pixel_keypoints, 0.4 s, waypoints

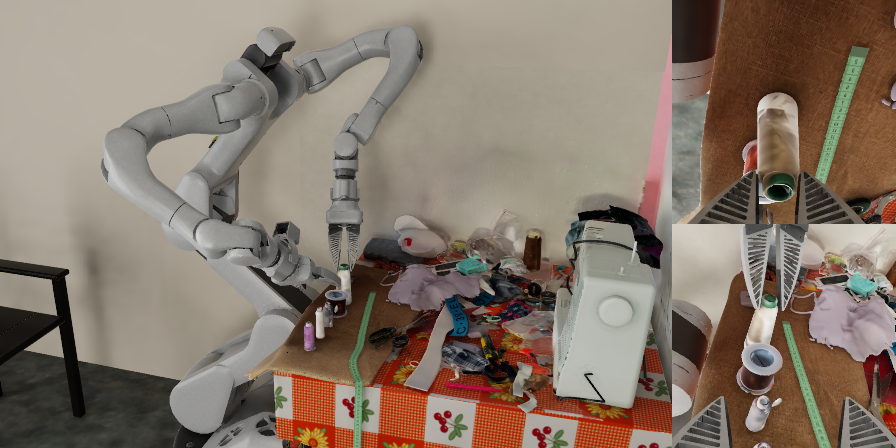R -39 147 1647, 43 33 84, 90 -12 -42, 87. L 22 116 1840, -2 99 -14, 100 1 -6, 30. Base. Camera 865, 0 -94 -34

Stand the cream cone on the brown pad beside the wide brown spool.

R461569500465591501505586499 L510500502521564502496564502 B500500500
